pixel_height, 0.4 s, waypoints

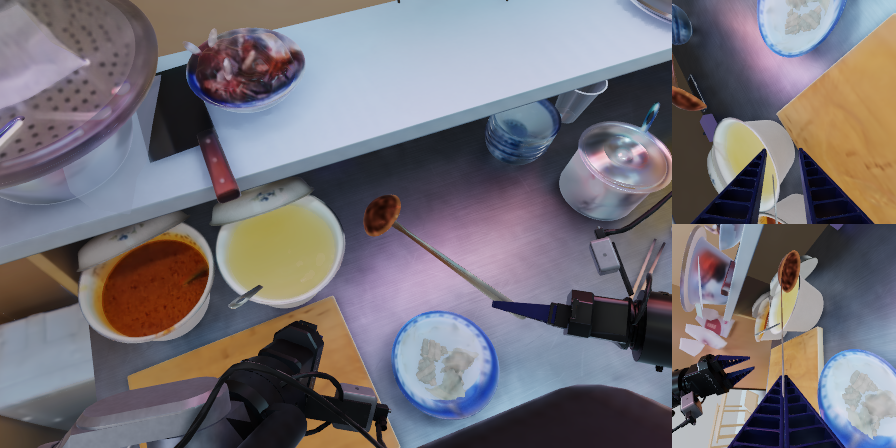R 228 599 227, -89 29 36, 39 88 27, 3. L -28 622 169, 33 80 51, -23 59 -78, 34. Camera 817, 0 86 51, 100 0 0

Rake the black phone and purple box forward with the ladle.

R499279217485521508497 L308359187497498500501
